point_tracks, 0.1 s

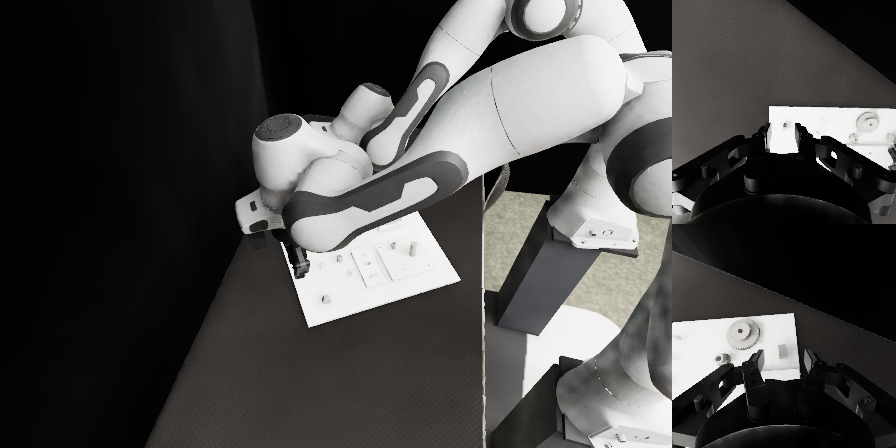R -81 -90 1177, -54 68 51, -26 -70 66, 54. L -78 79 866, 1 66 75, -34 -70 63, 32. Camera 890, 0 -66 -75
0: (329.4, 157.1, 1.117)
1: (309.0, 199.8, 1.153)
2: (303.0, 181.8, 1.202)
10: (291.2, 223.8, 0.776)
11: (292.9, 254.2, 0.882)
12: (300.4, 274.2, 0.849)

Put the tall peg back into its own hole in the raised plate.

0: (346.0, 156.0, 1.065)
1: (323.9, 199.6, 1.110)
2: (323.0, 181.4, 1.163)
